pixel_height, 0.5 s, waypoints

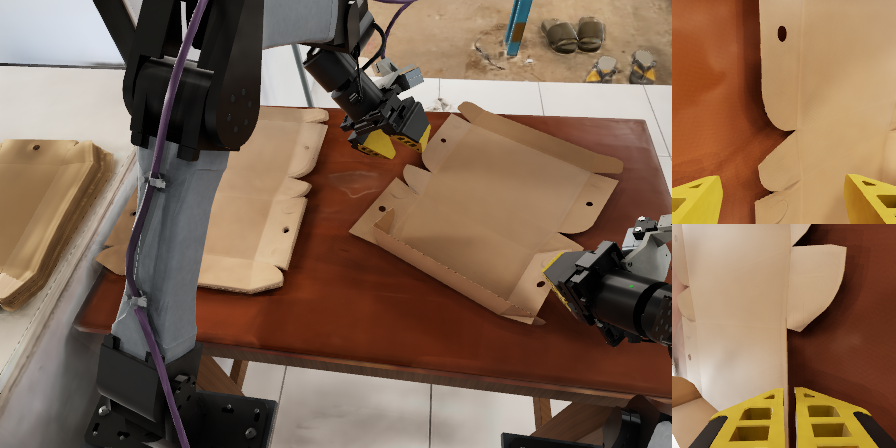R 230 511 277, -34 65 68, 54 73 -42, 1. L 65 498 495, 62 75 -24, 62 -65 -45, 59. Camera 542, -6 81 58, 100 8 0

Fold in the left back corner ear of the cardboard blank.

R554274031500500500499 L408157038492503499501
